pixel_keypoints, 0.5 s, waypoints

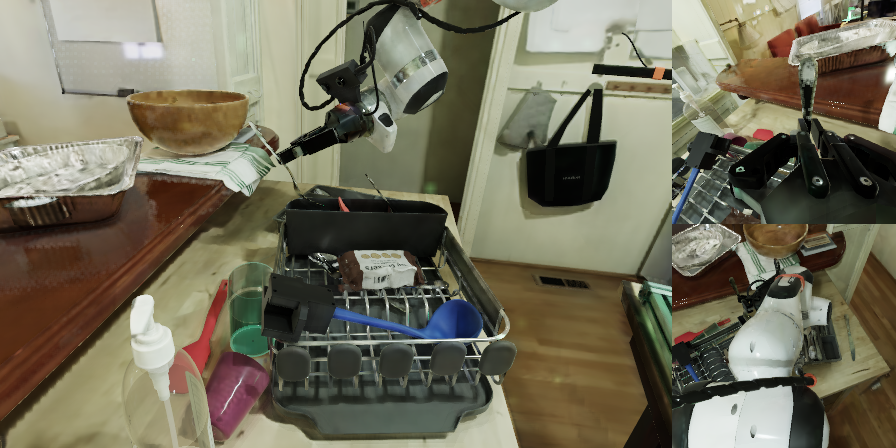R -92 -122 700, -80 51 -33, -45 -14 88, 10. Camera 454, 4 -89 -45

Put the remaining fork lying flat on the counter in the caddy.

R510386521460427528457426514
